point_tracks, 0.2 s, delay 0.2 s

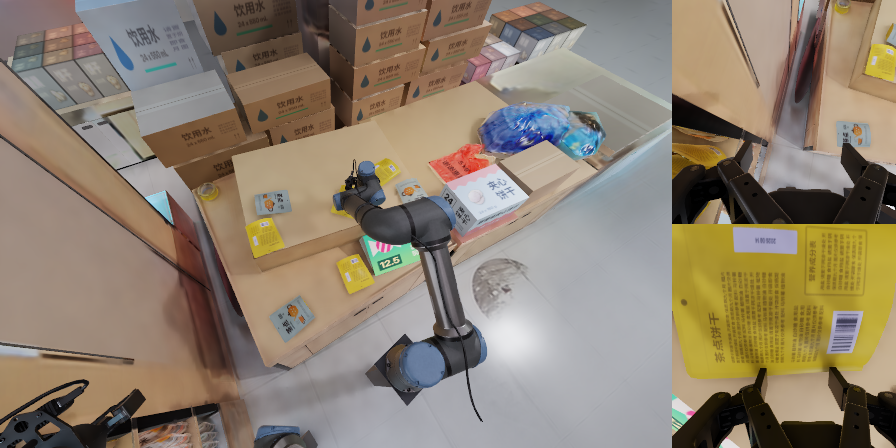R 148 -121 1442, 5 39 92, 27 -89 36, 64. L -451 379 545, -30 12 95, 78 -54 32, 88. Camera 1376, 0 -51 -86
0: (364.6, 190.3, 1.331)
1: (361.6, 208.3, 1.426)
2: (365.3, 194.9, 1.457)
10: (78.2, 449.6, 0.431)
11: (141.1, 390.4, 0.562)
12: (86.1, 430.6, 0.528)

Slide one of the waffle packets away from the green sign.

0: (348.9, 185.0, 1.350)
1: (346.1, 202.8, 1.446)
2: (353.0, 190.6, 1.473)
